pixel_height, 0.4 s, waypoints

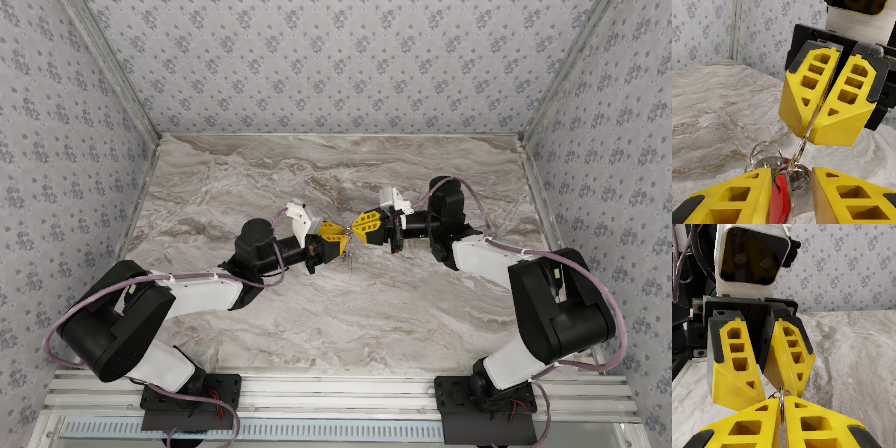R 39 667 403, -100 9 -1, -1 2 100, 2. L 8 686 399, 91 11 39, 41 -25 -88, 19. Camera 871, 0 85 53, 100 0 0

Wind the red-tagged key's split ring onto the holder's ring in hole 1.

R357228204500500500498 L341236184544506520497
